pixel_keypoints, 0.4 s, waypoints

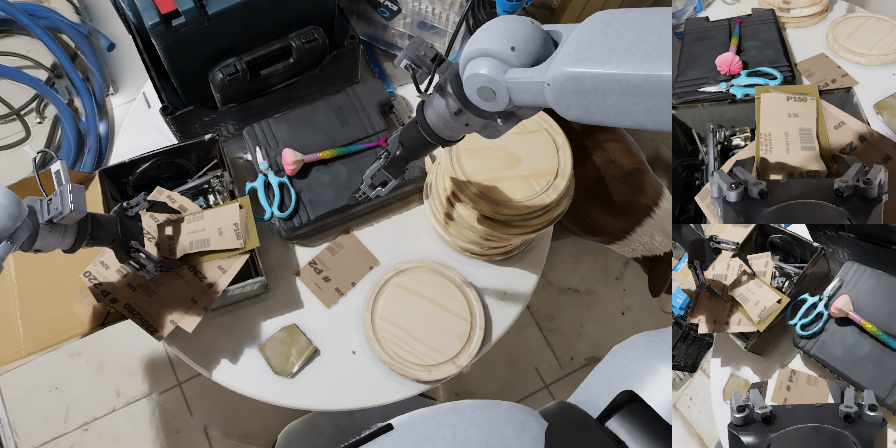R 37 -56 854, -49 38 78, 45 -66 60, 68. L -250 23 961, 65 10 75, 23 92 -32, 89. Camera 1021, 0 -33 -94

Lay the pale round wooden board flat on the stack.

R606423498542507500565450497 L284514459359566465349483461
